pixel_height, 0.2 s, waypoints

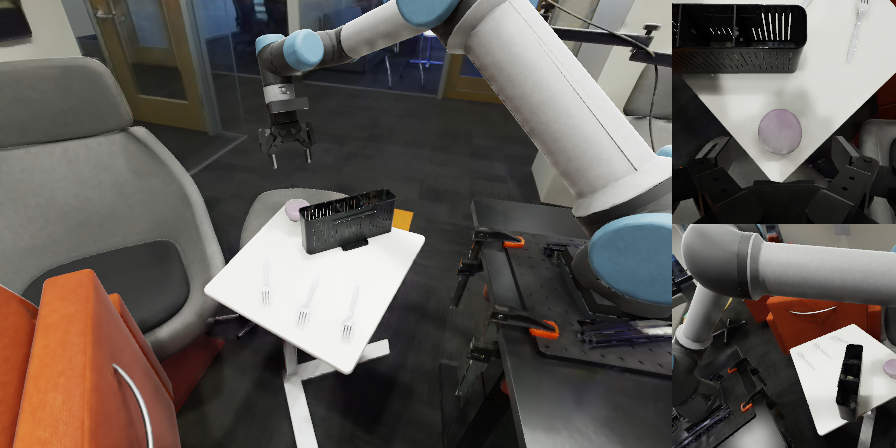R -109 423 816, 16 93 -34, -91 0 -42, 85. Camera 593, 1 61 79, 100 -2 0

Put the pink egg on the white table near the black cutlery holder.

done
